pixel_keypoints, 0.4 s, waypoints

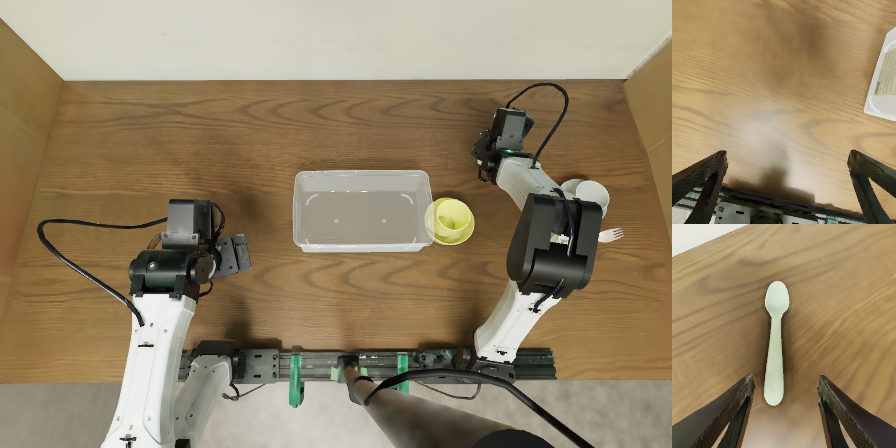R 402 -188 948, 36 -30 88, 84 51 -17, 48. L -232 64 747, -8 0 100, 97 -22 8, 92. Camera 911, 0 -32 -95

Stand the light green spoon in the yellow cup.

R650405540640387535662403537 L366558500412539500352560500
